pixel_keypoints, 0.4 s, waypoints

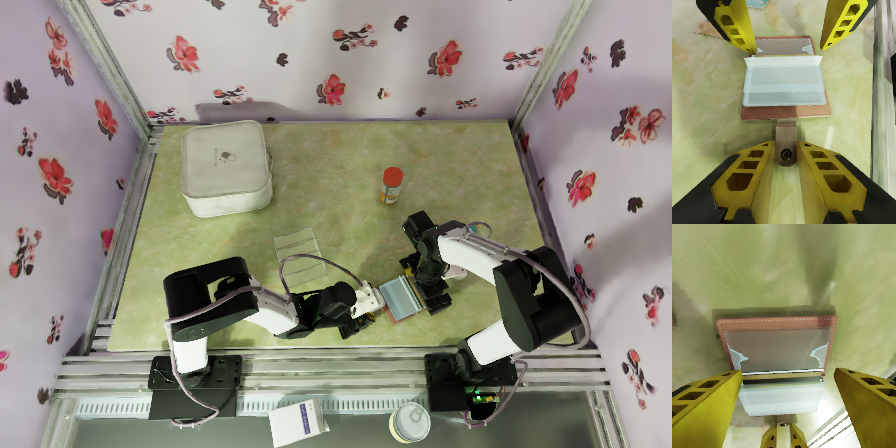R 207 162 1001, -2 55 83, 40 77 -50, 90. L 78 210 987, 70 9 70, 36 81 -47, 20. Camera 972, 0 -50 -87

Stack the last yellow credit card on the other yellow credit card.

R593565497573570497593624504 L497634500534639502530620498
